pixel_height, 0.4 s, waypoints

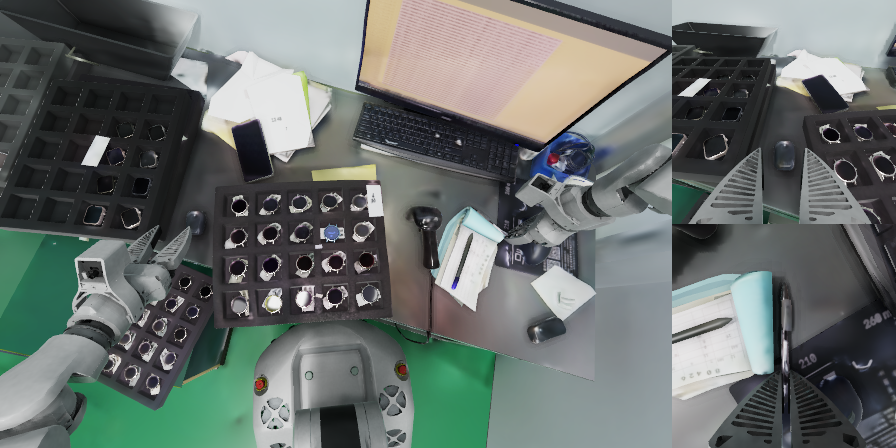R 476 688 187, 0 100 0, 69 0 72, 7. L -311 601 161, 2 64 77, 100 0 -2, 52. Base. Head -16 52. Camera 705, 5 95 30, 100 -5 0

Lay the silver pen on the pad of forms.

R516235038500500500498 L172234104500500500502 B500500500 E500500
